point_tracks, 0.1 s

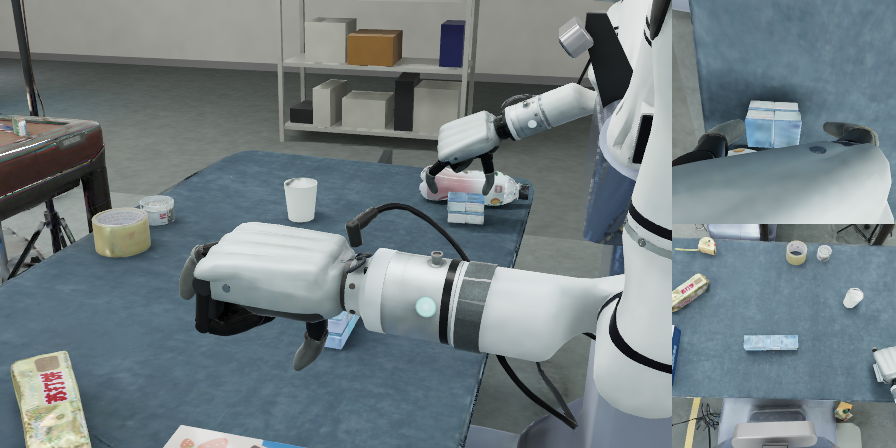R 222 -64 1274, 4 82 57, -99 -4 13, 77, tips -2 82 137, -10 147 144, -16 84 81, -32 81 71, -50 77 73. L -76 84 597, -22 47 85, -86 -51 5, 98, tips 14 72 137, 26 159 141, 29 87 84, 40 81 67, 53 86 53. Camera 474, 0 -93 -36
0: (464.2, 128.0, 1.205)
1: (488.0, 189.1, 1.267)
2: (432.7, 187.4, 1.280)
3: (-0.002, 0.082, 0.137)
4: (-0.010, 0.147, 0.144)
5: (-0.016, 0.084, 0.081)
6: (-0.032, 0.081, 0.071)
7: (-0.050, 0.077, 0.073)
10: (265.5, 263.9, 0.494)
11: (185.4, 288.8, 0.600)
12: (305.8, 361.4, 0.593)
13: (0.014, 0.072, 0.137)
14: (0.026, 0.159, 0.141)
15: (0.029, 0.087, 0.084)
16: (0.040, 0.081, 0.067)
17: (0.053, 0.086, 0.053)

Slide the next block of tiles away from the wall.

0: (448.4, 132.7, 1.160)
1: (471.8, 197.1, 1.220)
2: (416.5, 196.6, 1.226)
3: (-0.002, 0.083, 0.137)
4: (-0.010, 0.146, 0.144)
